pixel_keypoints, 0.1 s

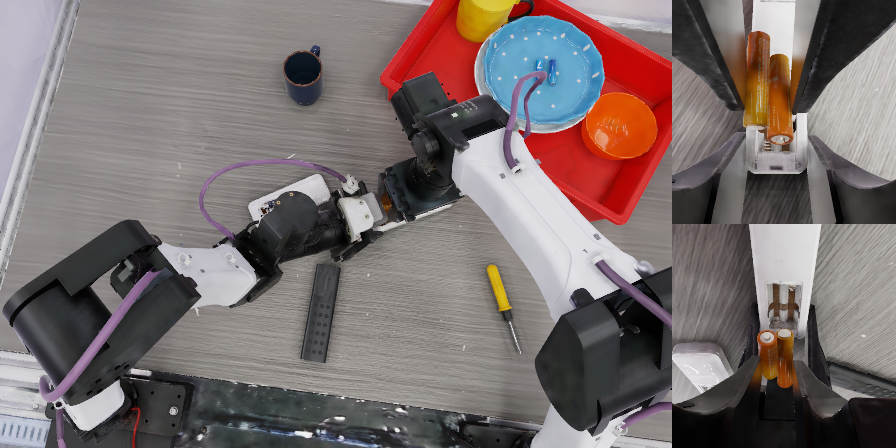R 81 -26 708, -8 24 97, 36 91 -20, 19. L 61 -3 757, 87 -23 42, 35 91 -21, 35. Camera 756, 0 -22 -98

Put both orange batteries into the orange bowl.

R601418473576443478587472480 L471525500542514502532479498
